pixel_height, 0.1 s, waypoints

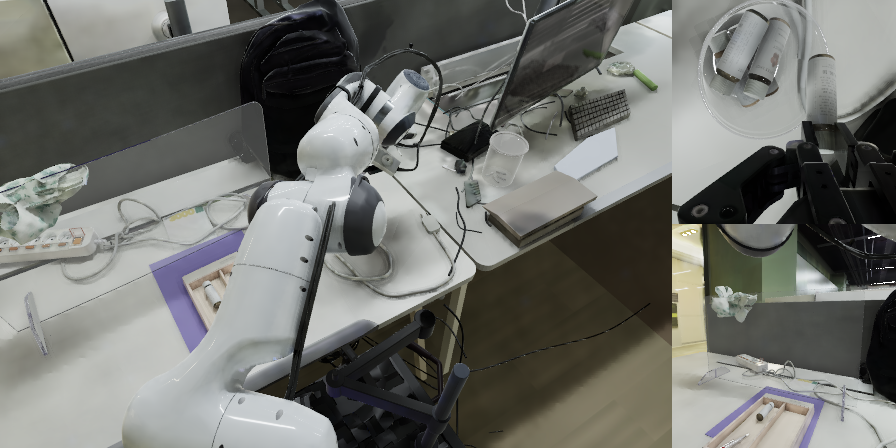R 49 851 956, -37 92 15, -85 -40 34, 20. Camera 981, 0 75 67, 100 0 0

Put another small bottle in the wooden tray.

R356169152497500498480
